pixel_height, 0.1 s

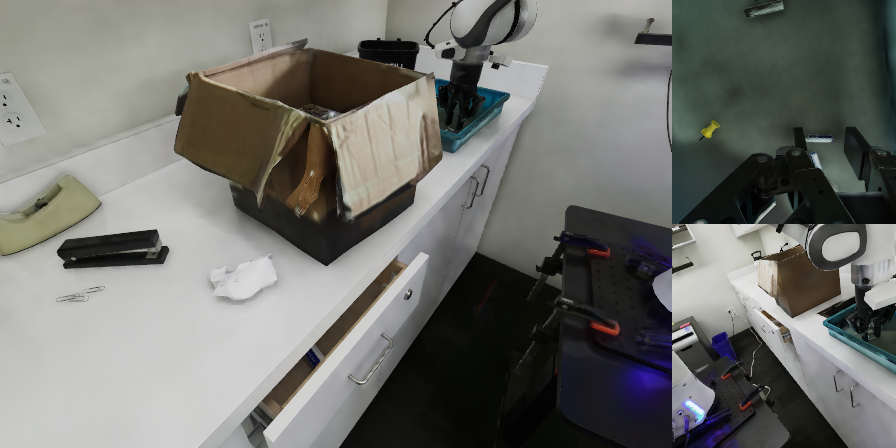R 329 412 925, 0 100 0, 58 0 -82, 35. Camera 439, -1 64 76, 100 1 0

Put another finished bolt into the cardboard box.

R453126016500500500500
